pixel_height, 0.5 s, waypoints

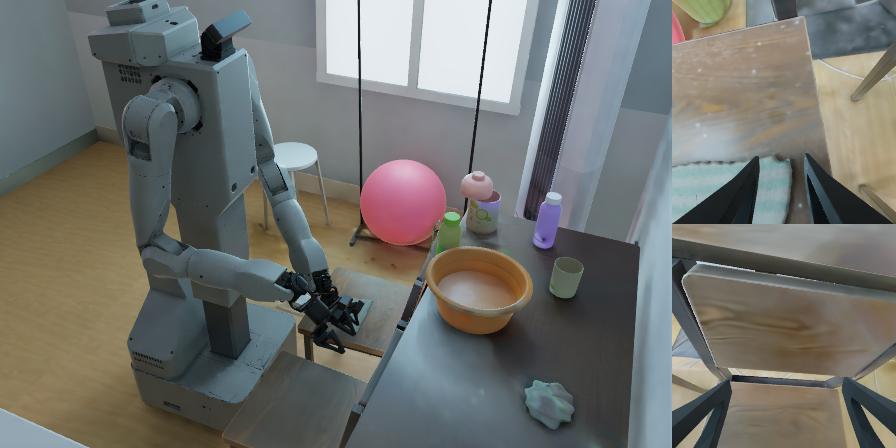R 30 1208 1184, 71 60 -37, -36 -15 -92, 89. L 65 1491 1529, 58 80 -14, -45 17 -88, 36. Base. Camera 1530, 0 56 83, 100 0 0

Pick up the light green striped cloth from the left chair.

R347341322 L354327031500500500499 B499500500
